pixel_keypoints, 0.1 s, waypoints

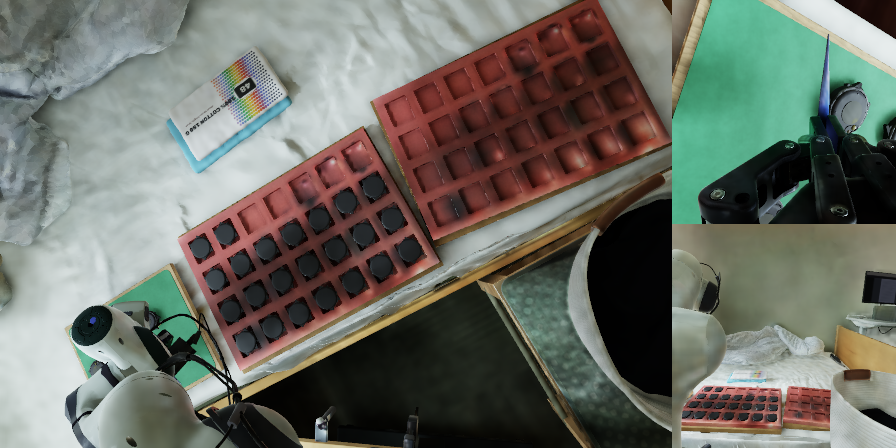R -390 308 1151, 1 43 90, -62 71 -33, 7. Camera 1137, -20 -9 -98

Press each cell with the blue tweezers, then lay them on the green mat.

R306681492339686493330694499
